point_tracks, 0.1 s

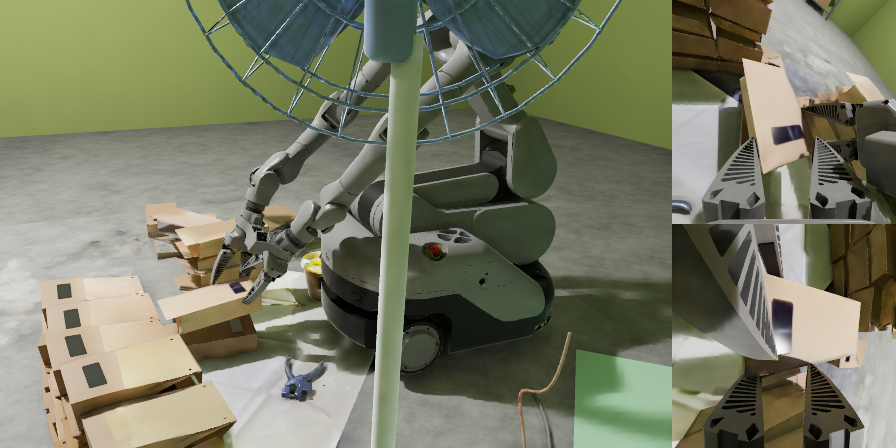R -328 181 1775, -36 92 15, -82 -23 -53, 82. L -259 176 1695, -62 58 52, -15 -74 66, 101. Camera 936, 0 -94 -34
0: (240.7, 247.4, 1.757)
1: (242.6, 286.7, 1.802)
2: (211.7, 280.7, 1.748)
10: (269.8, 262.2, 1.632)
11: (245.4, 268.5, 1.735)
12: (247.3, 302.4, 1.655)

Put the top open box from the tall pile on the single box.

0: (241.1, 251.8, 1.759)
1: (243.1, 291.2, 1.803)
2: (212.3, 285.2, 1.748)
10: (270.2, 266.9, 1.639)
11: (246.0, 273.1, 1.741)
12: (247.7, 306.8, 1.661)
